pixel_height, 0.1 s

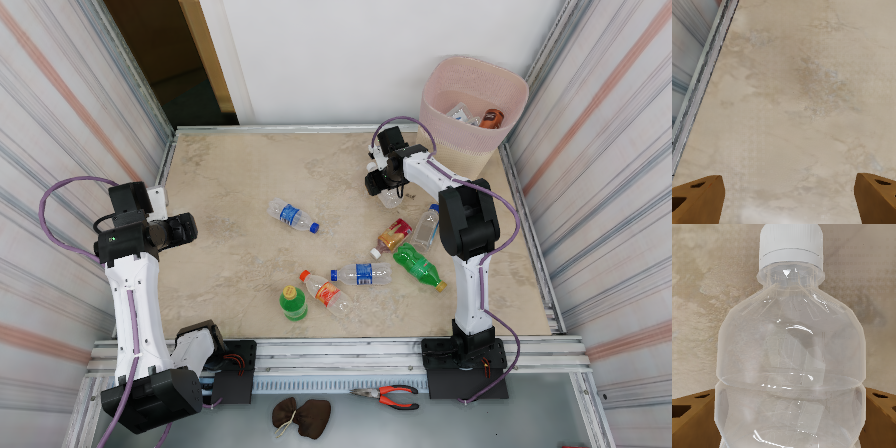R 133 899 648, -14 92 38, 92 -3 40, 60. L -379 725 394, -17 83 53, 95 0 30, 63. Camera 962, -1 87 49, 100 1 0

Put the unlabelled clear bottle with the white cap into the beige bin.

R390167143510504497495 L171231237500500500501
